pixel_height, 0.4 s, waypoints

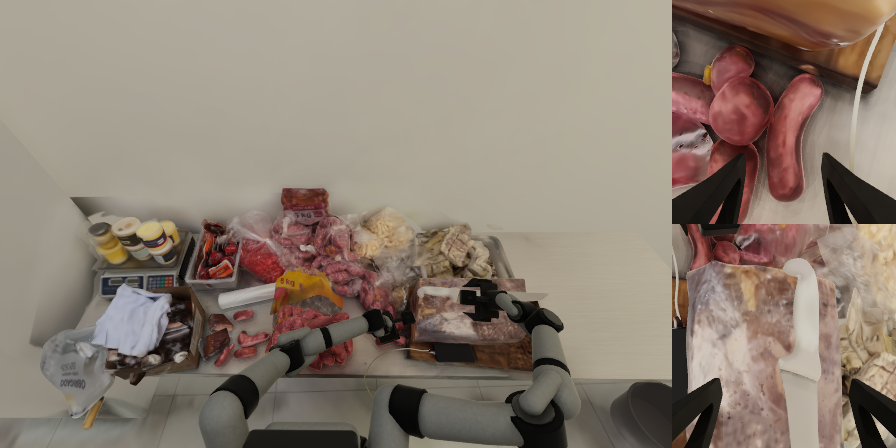R 406 884 494, -40 78 47, 9 -48 87, 80. L 188 1121 489, 37 92 14, 20 7 -98, 48. Camera 1206, -1 73 69, 100 2 0

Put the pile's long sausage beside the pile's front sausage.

R467299322500500500501 L390340037500500500499
